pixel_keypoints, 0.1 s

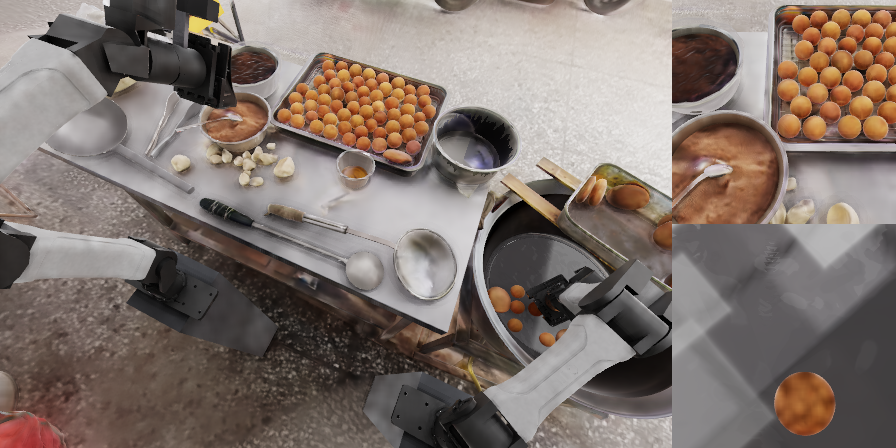R 596 246 907, 47 21 86, 40 81 -42, 56. L -219 -239 594, 29 -31 90, 92 36 -17, 42. Camera 946, 0 -45 -89

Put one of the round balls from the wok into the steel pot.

R704627502689607505708646500 L340309500400321501375310499
